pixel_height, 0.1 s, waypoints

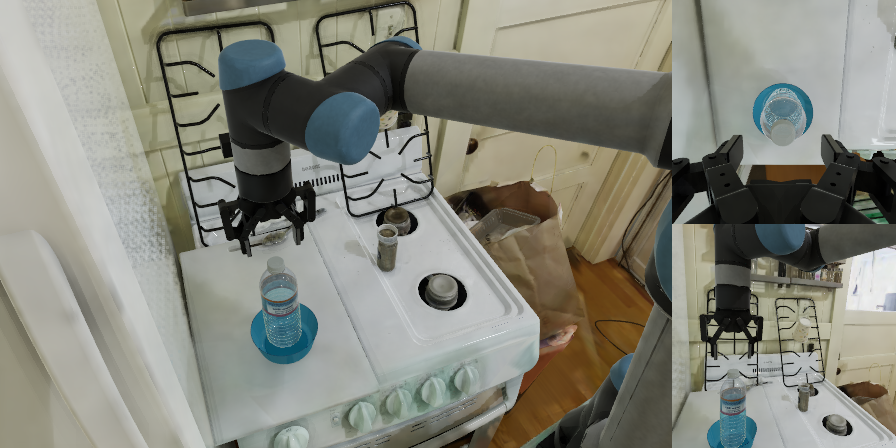R -98 535 536, 0 100 -1, 94 0 33, 68. Camera 815, 0 68 73, 100 0 0

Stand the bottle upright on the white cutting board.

R273244278500499500499
